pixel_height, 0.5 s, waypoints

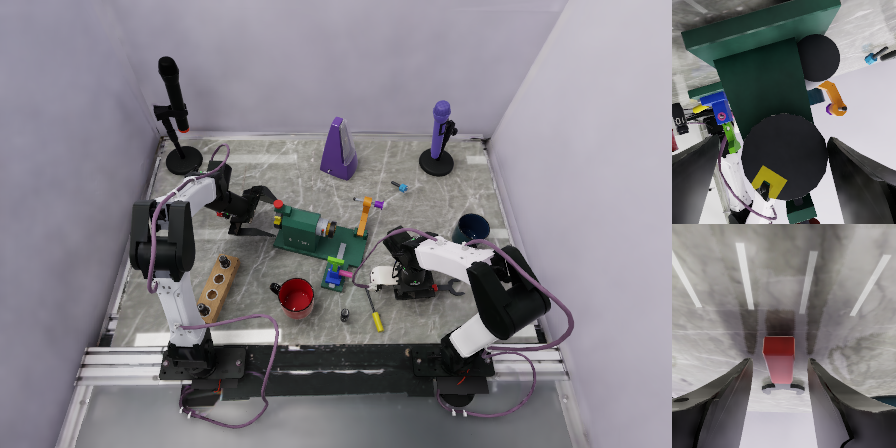R 272 961 365, 15 99 0, -7 2 100, 47. L -144 881 526, 69 72 4, 24 -28 93, 88. Camera 978, 3 86 51, 100 -3 0

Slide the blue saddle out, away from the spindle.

R423288018500500500499 L276216110535501490495
